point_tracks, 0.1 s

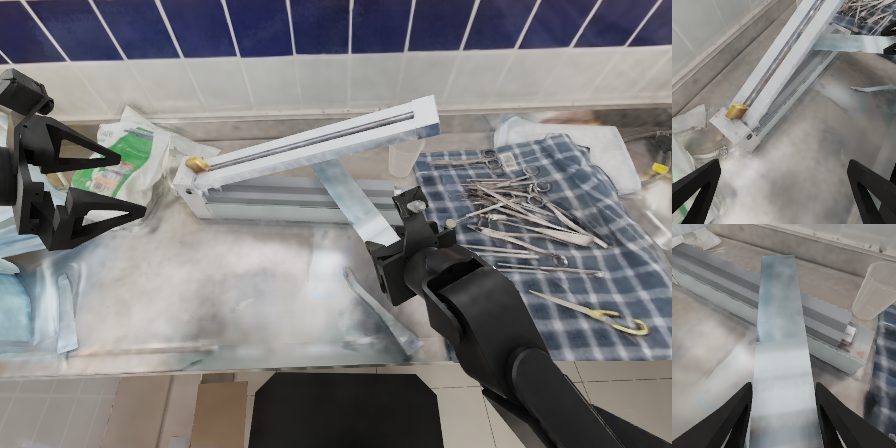R 73 24 436, -36 -33 87, 89 -41 22, 49. L -261 -49 363, 60 -4 80, 59 69 -42, 99. Base. Camera 503, -1 -51 -86
0: (440.9, 281.0, 0.332)
1: (365.5, 250.5, 0.429)
2: (405.6, 230.7, 0.444)
10: (-37.0, 174.2, 0.267)
11: (136.1, 217.0, 0.338)
12: (107.5, 154.5, 0.388)
base: (0.000, 0.000, 0.000)

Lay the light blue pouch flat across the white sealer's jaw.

0: (421.0, 278.6, 0.331)
1: (358.6, 241.5, 0.433)
2: (398.9, 228.2, 0.442)
10: (-36.9, 174.1, 0.267)
11: (136.1, 217.0, 0.338)
12: (107.5, 154.4, 0.388)
